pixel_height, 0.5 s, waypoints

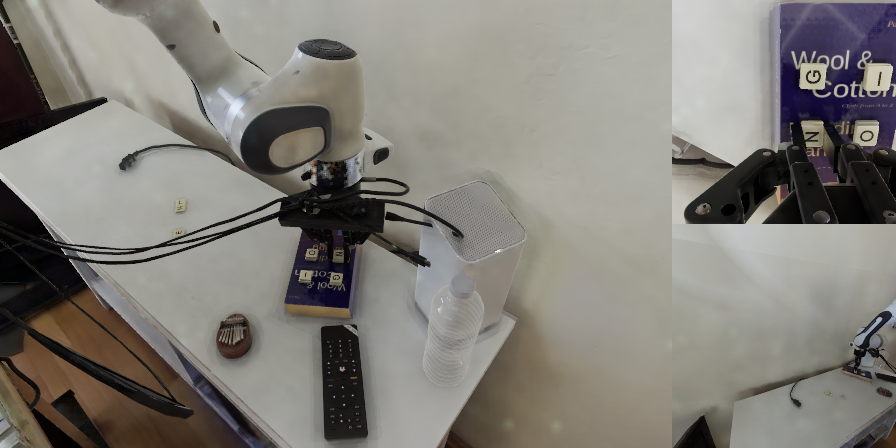R -22 546 496, -1 100 1, -99 -1 12, 18. Camera 595, -3 70 72, 100 5 0

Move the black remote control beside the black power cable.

R338242092500498500558
